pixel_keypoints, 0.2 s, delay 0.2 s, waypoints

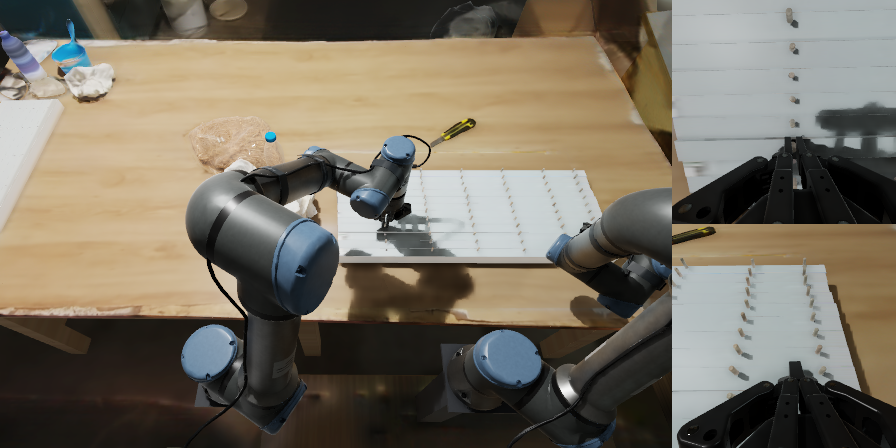R 720 8 1137, 2 -24 97, 100 0 -2, 0. L 141 -4 1145, 0 52 85, 100 1 -1, 6. Camera 1043, -1 -52 -86

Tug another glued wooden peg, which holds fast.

R777521500746504500753504500 L553462498552497499546497499
